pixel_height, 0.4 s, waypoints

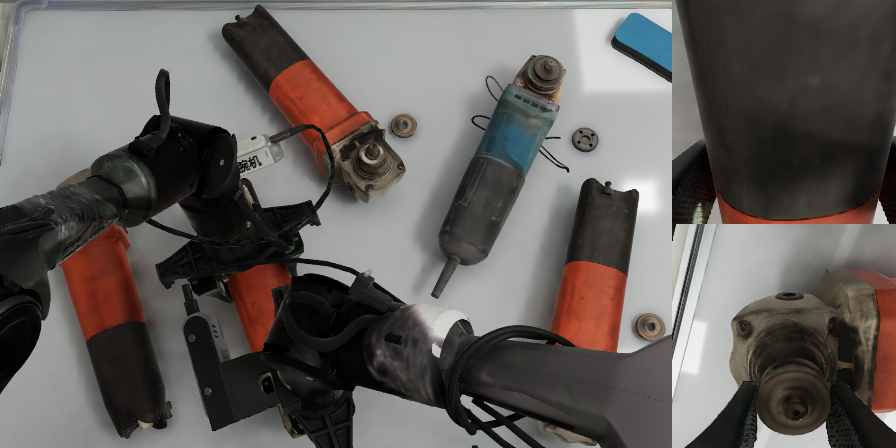R -32 771 137, -5 100 -1, -33 -1 95, 30. L -91 836 271, 17 97 -16, 92 -10 37, 65. Camera 886, -1 93 37, 100 1 0

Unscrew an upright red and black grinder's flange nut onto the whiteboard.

R307394125500462500470 L257276050500500500459
